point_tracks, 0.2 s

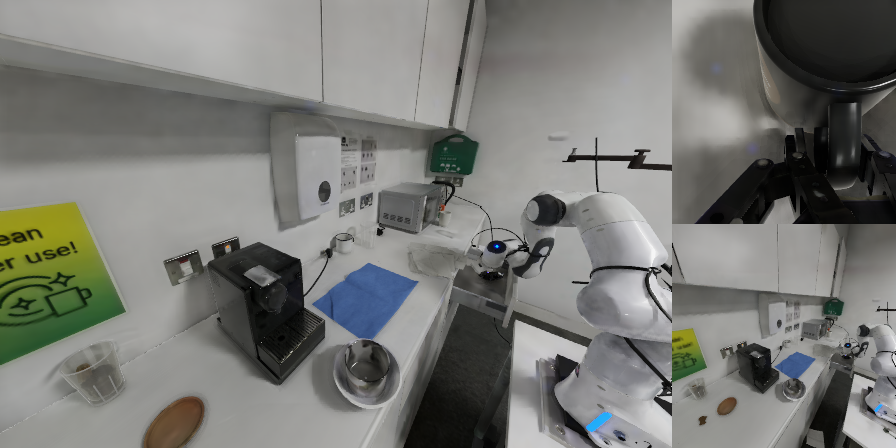R 866 309 1210, 37 60 71, 77 23 -60, 35. Camera 544, 0 -93 -36
0: (489.5, 268.2, 1.125)
1: (480.9, 275.8, 1.227)
2: (492.3, 279.5, 1.194)

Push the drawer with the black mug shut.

0: (489.5, 267.5, 1.125)
1: (480.4, 275.0, 1.228)
2: (492.8, 278.9, 1.192)
